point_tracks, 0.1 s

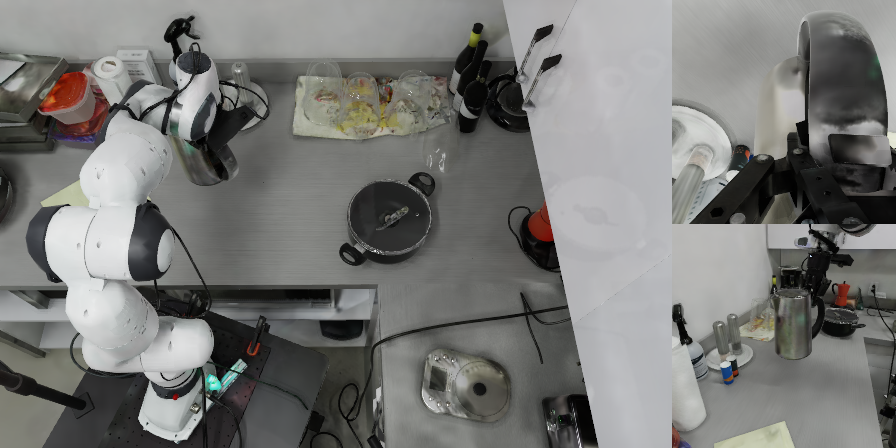R -334 -218 1408, -13 34 93, -63 70 -34, 39. Camera 1474, 0 -45 -89
0: (204.8, 117.7, 1.296)
1: (217.4, 134.5, 1.418)
2: (201.6, 148.8, 1.398)

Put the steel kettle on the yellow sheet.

0: (189.1, 116.7, 1.317)
1: (195.8, 138.2, 1.431)
2: (190.9, 143.5, 1.424)
